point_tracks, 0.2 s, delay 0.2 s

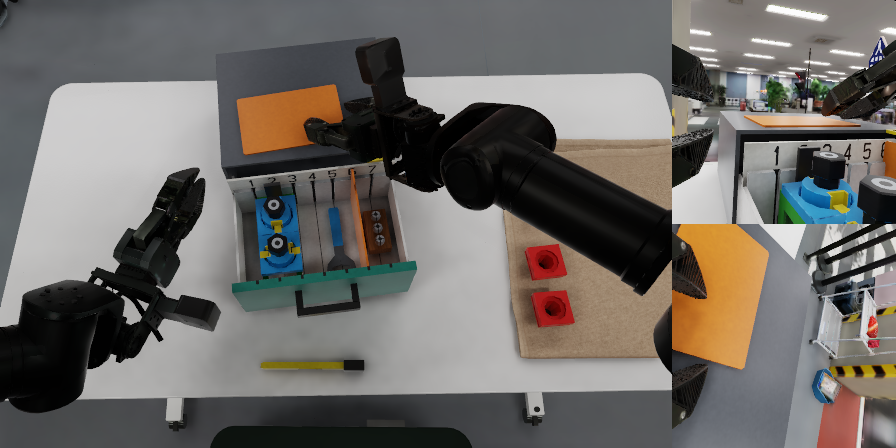R -11 -175 842, -47 -35 81, 85 -42 32, 61. L -210 -68 791, 35 -83 44, 4 48 87, 27. Camera 850, -1 -39 -92
0: (368.2, 129.4, 0.744)
1: (307.0, 123.2, 0.829)
2: (350.5, 105.5, 0.855)
10: (155.5, 246.2, 0.738)
11: (199.6, 186.7, 0.811)
12: (191.0, 169.2, 0.771)

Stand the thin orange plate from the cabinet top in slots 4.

0: (368.6, 130.4, 0.746)
1: (307.8, 124.4, 0.831)
2: (350.6, 106.8, 0.856)
10: (155.6, 247.4, 0.762)
11: (199.0, 186.6, 0.828)
12: (191.4, 171.9, 0.786)
